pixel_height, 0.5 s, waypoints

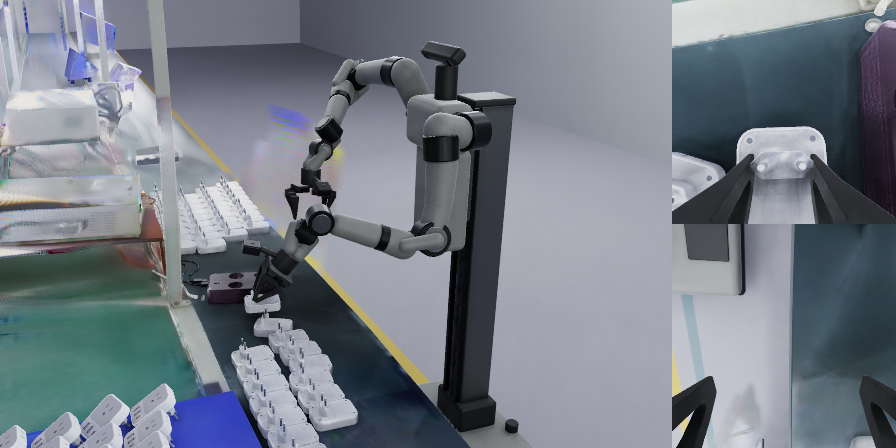R -75 685 1956, -3 99 -14, -91 -9 -40, 89. L -193 760 1581, -64 76 -8, -15 -2 99, 34. Camera 819, 0 34 94, 100 0 0

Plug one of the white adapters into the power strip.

R299207178441471515500 L267260130540515545466
